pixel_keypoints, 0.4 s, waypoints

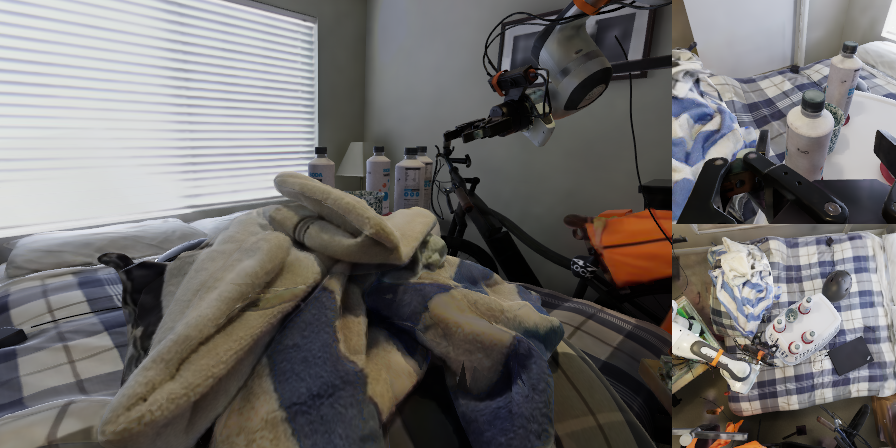R 268 -196 822, -93 36 -5, -15 -25 96, 89. Camera 479, 1 -97 -24

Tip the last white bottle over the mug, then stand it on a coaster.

done
